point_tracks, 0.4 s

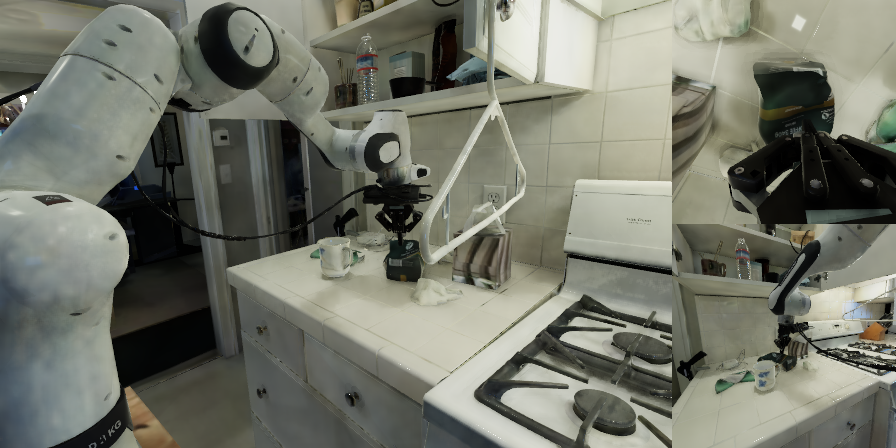R 178 45 950, 15 91 39, -91 -3 41, 0. Camera 356, -6 -97 -21
0: (397.2, 199.5, 0.903)
1: (404.4, 240.5, 0.946)
2: (397.2, 240.2, 0.954)

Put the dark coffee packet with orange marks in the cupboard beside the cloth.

0: (396.8, 210.1, 0.910)
1: (403.8, 250.8, 0.950)
2: (396.7, 250.4, 0.959)
